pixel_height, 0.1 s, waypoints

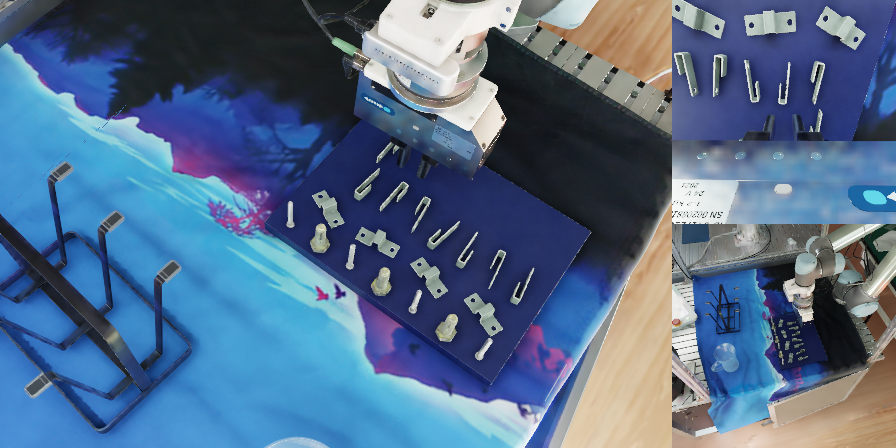R 126 675 462, 0 100 0, -84 0 55, 18. Camera 725, 5 87 49, 100 -5 0

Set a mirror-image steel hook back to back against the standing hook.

R424190051500495500501
